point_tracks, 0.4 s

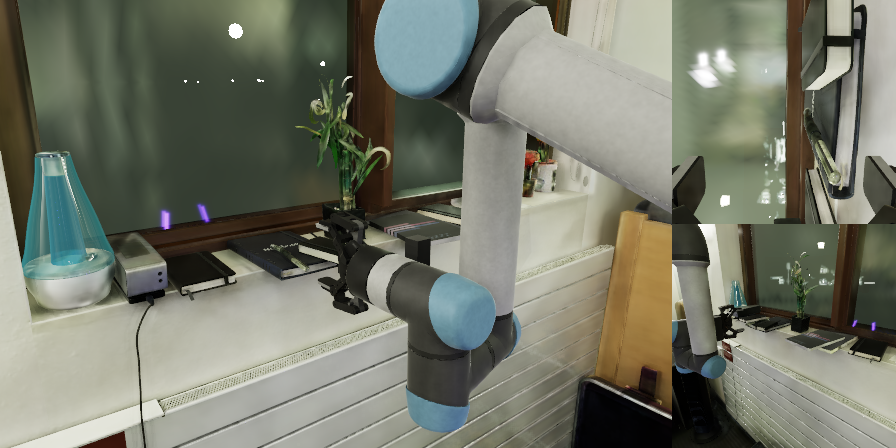R -20 47 764, -57 -19 80, 2 97 24, 85. Camera 312, 0 -96 -27
0: (371.5, 273.8, 0.669)
1: (322.7, 221.2, 0.751)
2: (324.6, 284.5, 0.777)

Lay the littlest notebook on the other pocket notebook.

0: (376.0, 263.8, 0.670)
1: (327.1, 217.1, 0.759)
2: (330.9, 281.1, 0.778)
